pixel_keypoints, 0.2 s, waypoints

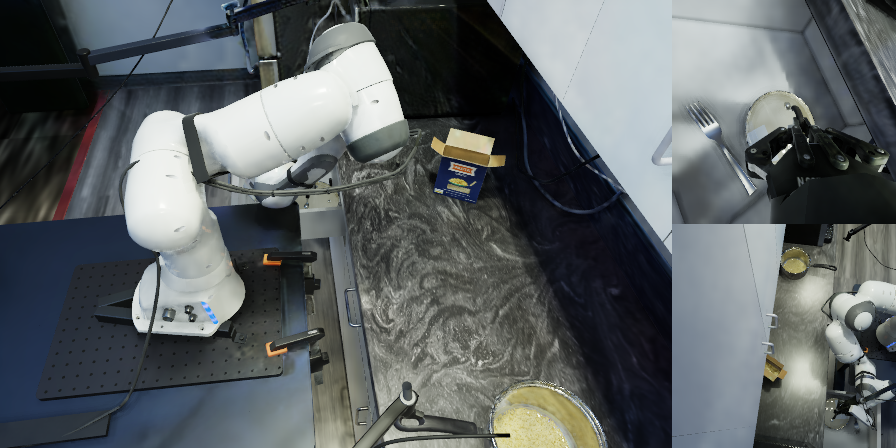R -74 -103 1377, 51 19 84, 86 -2 -52, 13. Camera 869, 0 -66 -75

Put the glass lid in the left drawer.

R453439513474455510479454515
